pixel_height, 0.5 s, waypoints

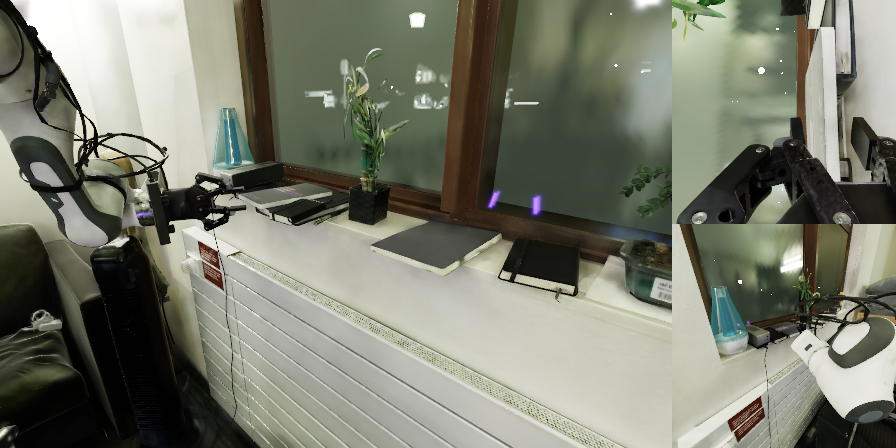R -229 235 821, 98 -2 18, 2 100 0, 40. Camera 264, -1 35 94, 100 2 0

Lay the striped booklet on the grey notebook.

R255198026500499503501
